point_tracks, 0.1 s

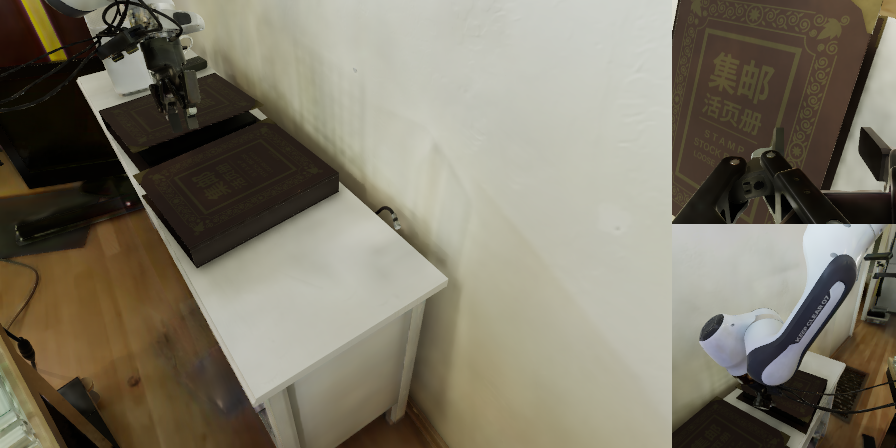R -304 -196 874, 20 95 25, -74 -2 67, 59. Camera 570, -3 -72 -69
0: (166.6, 64.5, 0.844)
1: (195.0, 123.9, 0.848)
2: (175.0, 129.0, 0.901)

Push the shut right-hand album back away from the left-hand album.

0: (162.8, 62.2, 0.830)
1: (197.5, 122.0, 0.846)
2: (167.8, 128.1, 0.887)
